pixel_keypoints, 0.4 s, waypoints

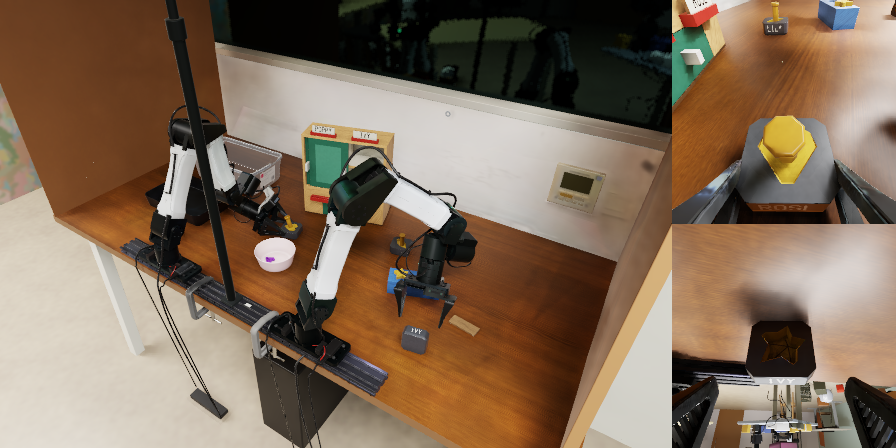R 199 219 1120, -18 98 12, 93 20 -31, 92. L -161 10 1523, 90 44 -3, -31 56 -77, 60. Camera 901, -1 -82 -57

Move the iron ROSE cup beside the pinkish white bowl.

R594565501560628501609648500 L417480499447511508453499490
